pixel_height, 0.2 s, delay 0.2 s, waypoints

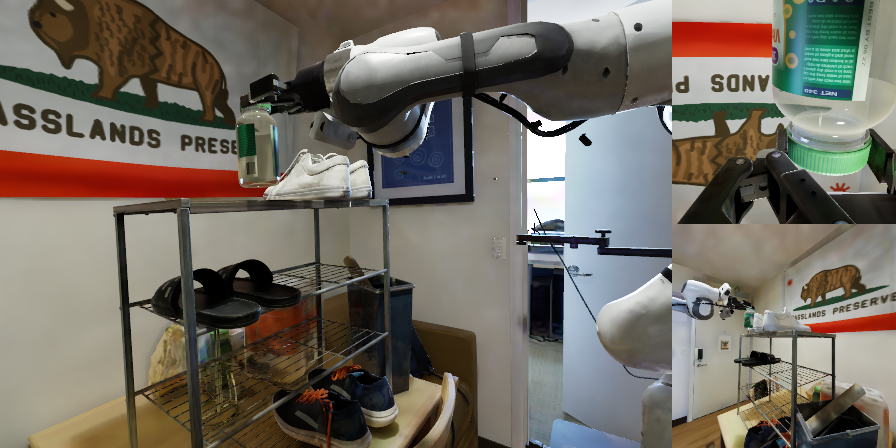R -148 -200 633, -89 6 45, -45 1 -89, 58. Camera 608, 0 5 100, 100 3 0

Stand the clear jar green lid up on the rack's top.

R233109814502498506460
